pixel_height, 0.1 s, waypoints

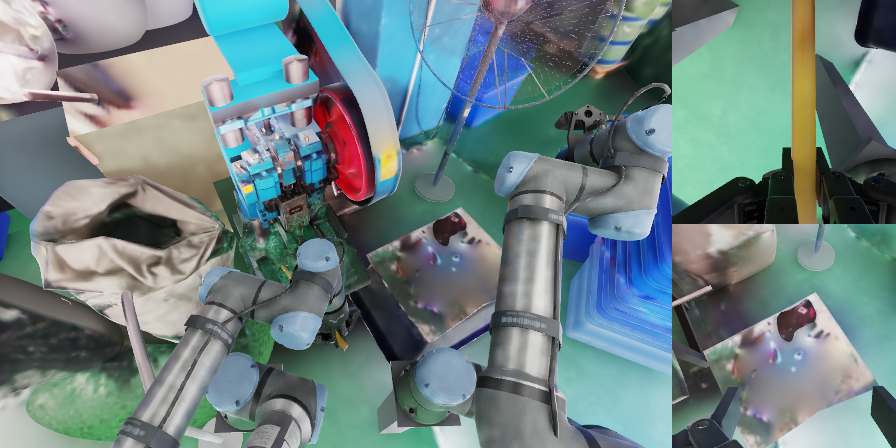R 470 605 545, 0 87 49, 100 0 1, 87. L 17 872 256, 15 96 -22, 84 0 54, 15. Camera 1089, 1 82 57, 100 -1 0

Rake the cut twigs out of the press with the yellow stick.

L341342214500500501485
